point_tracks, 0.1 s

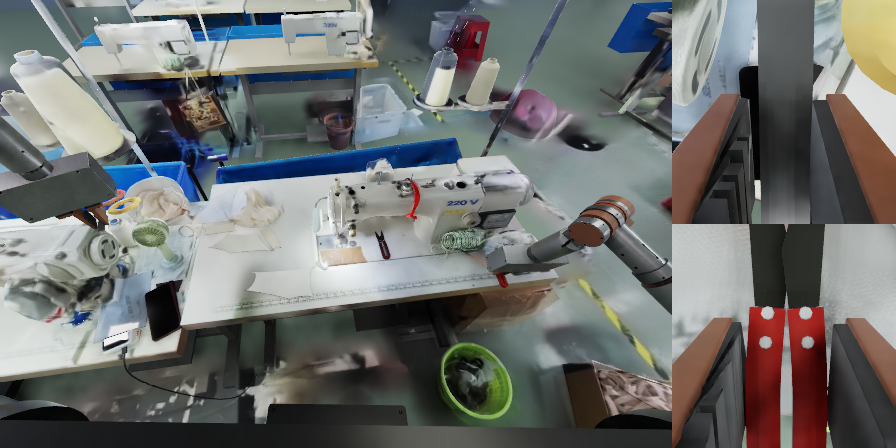R 461 127 758, -1 40 92, 100 -1 1, 19. L -509 -10 576, -6 54 84, 87 -38 31, 13. Base. Head 0 50. Camera 716, 0 -63 -78
0: (529.1, 257.3, 0.648)
1: (493.8, 269.6, 0.757)
2: (507.6, 269.4, 0.758)
10: (50.7, 181.4, 0.476)
11: (105.9, 216.5, 0.581)
12: (88.4, 222.3, 0.571)
base: (0.000, 0.000, 0.000)
head: (0.000, 0.873)

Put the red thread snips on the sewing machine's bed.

0: (526.3, 257.7, 0.646)
1: (494.7, 270.6, 0.755)
2: (501.8, 270.5, 0.756)
10: (57.4, 181.6, 0.481)
11: (108.0, 217.1, 0.585)
12: (97.5, 220.5, 0.579)
head: (0.000, 0.872)
